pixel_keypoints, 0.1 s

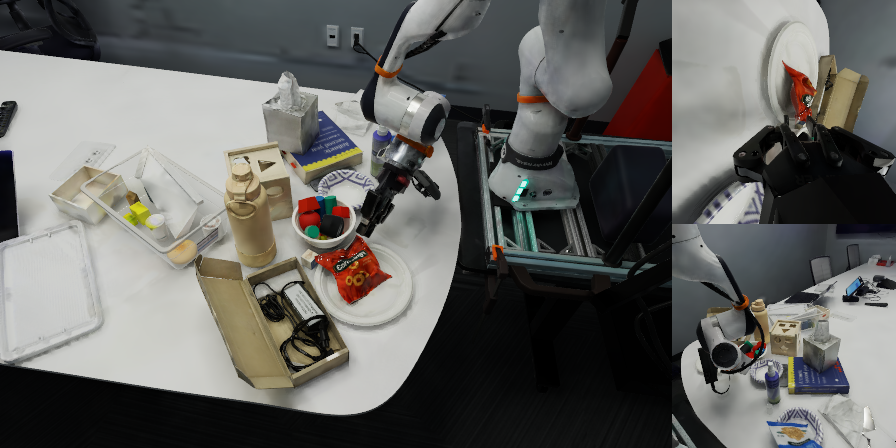R 67 16 1051, -48 88 5, -38 -16 -91, 36. Camera 857, 0 -67 -74

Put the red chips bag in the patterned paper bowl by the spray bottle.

R551449498529519495523514501
